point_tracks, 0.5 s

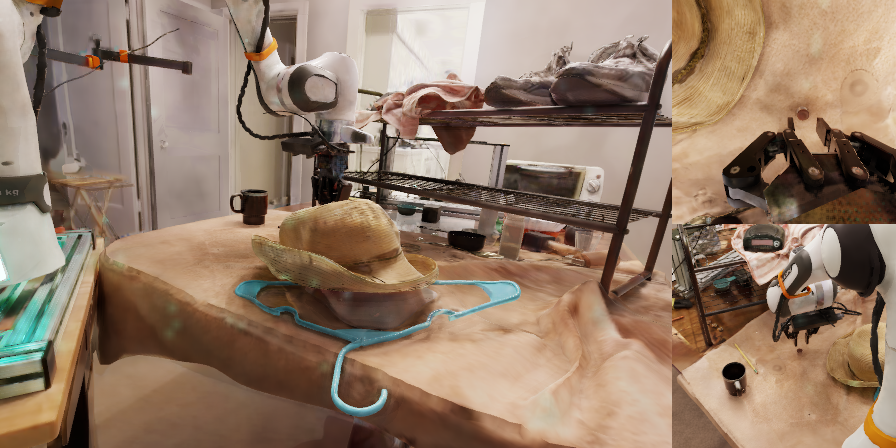R -18 -15 833, -7 97 23, -54 -23 81, 36. Camera 245, 7 -97 -23
0: (331.7, 165.8, 0.806)
1: (334.9, 220.4, 0.810)
2: (322.2, 215.3, 0.856)

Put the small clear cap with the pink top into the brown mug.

0: (332.4, 167.1, 0.807)
1: (335.4, 221.5, 0.813)
2: (322.6, 216.1, 0.858)
